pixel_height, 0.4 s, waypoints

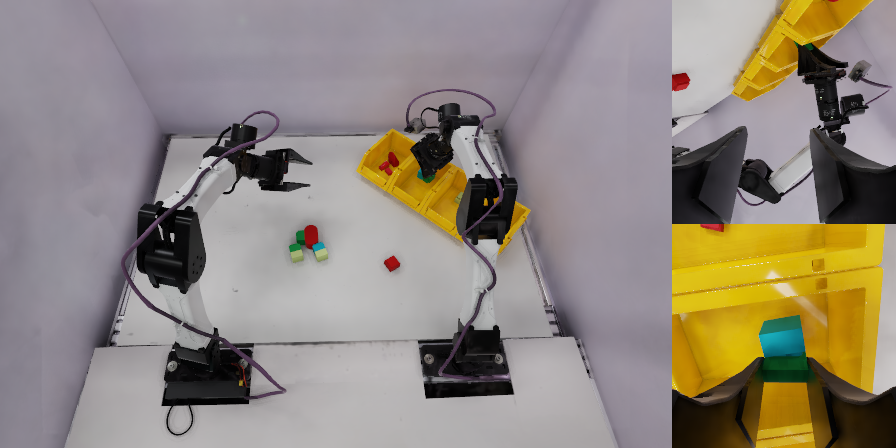R 280 877 717, -24 91 35, 74 -6 67, 31. L -81 754 603, 69 65 33, 9 -53 84, 52. Camera 947, 0 86 51, 100 0 0

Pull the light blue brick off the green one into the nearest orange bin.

R429161125502501499469 L305174193500500500499
